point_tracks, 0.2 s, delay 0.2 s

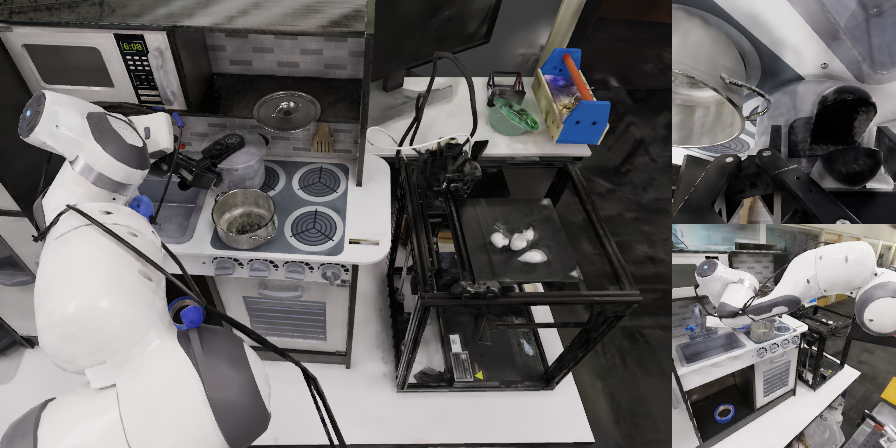R -260 -102 937, 43 14 89, -73 -53 43, 69. Camera 1249, 1 -64 -77
0: (160.0, 157.4, 0.830)
1: (219.8, 184.0, 0.918)
2: (192.6, 162.7, 0.956)

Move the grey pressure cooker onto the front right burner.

0: (160.0, 157.8, 0.830)
1: (213.4, 179.4, 0.927)
2: (198.7, 167.9, 0.948)
